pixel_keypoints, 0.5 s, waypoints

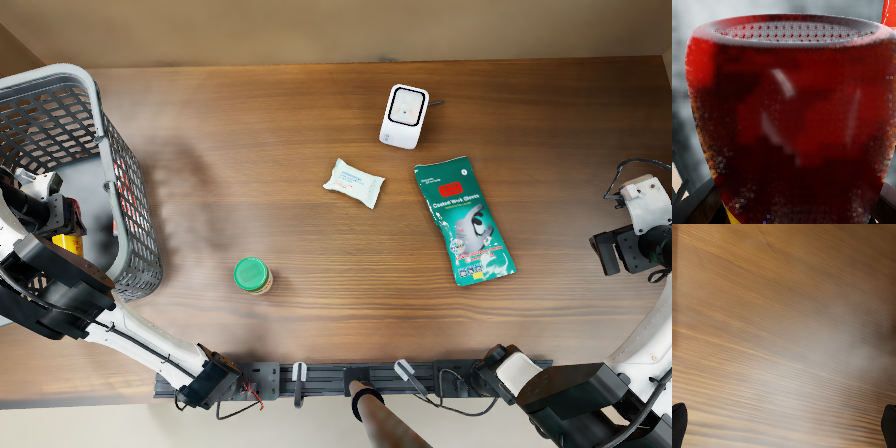R 489 13 707, 14 -18 97, 90 -39 -20, 103. L -524 21 823, 5 35 94, 96 -28 5, 55. Camera 912, 0 -31 -95

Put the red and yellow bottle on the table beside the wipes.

R834536500751533501829489499 L183476476247503481211516480
